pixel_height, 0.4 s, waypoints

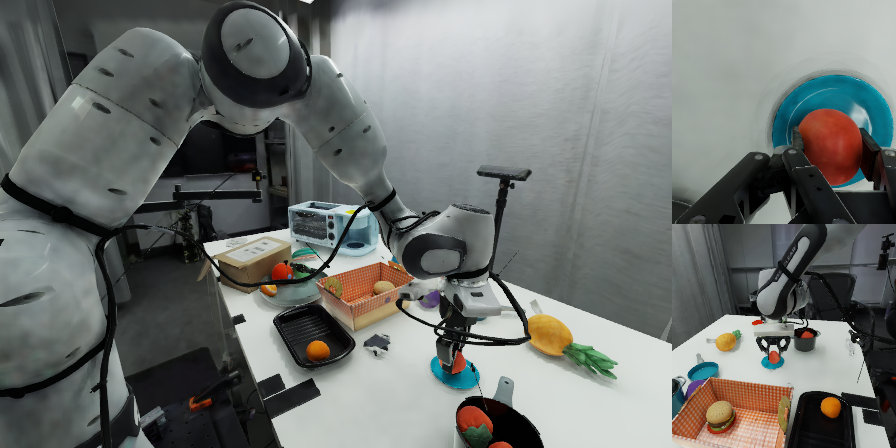R 241 450 499, 0 100 4, 69 -3 72, 42. Camera 486, -1 26 97, 100 3 0

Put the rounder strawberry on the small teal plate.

R455362029500501499528
